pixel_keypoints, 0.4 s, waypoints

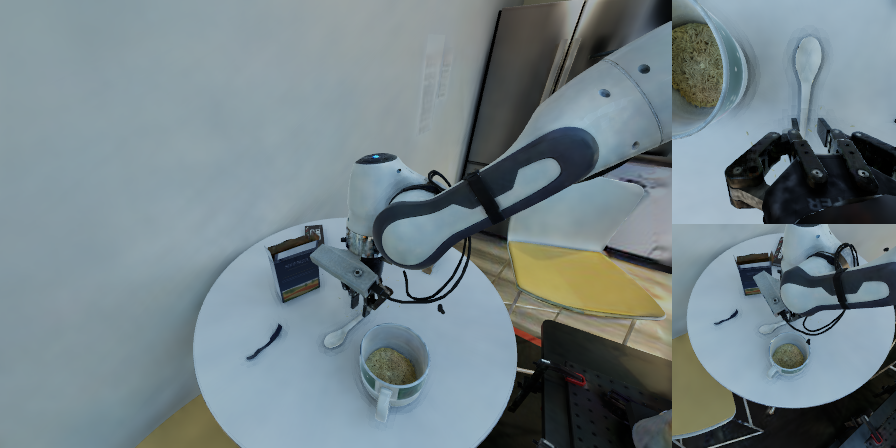R 56 190 616, -4 88 48, -72 -36 60, 30. Camera 532, -3 -84 -53

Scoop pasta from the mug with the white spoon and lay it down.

R527575526530644526516628520
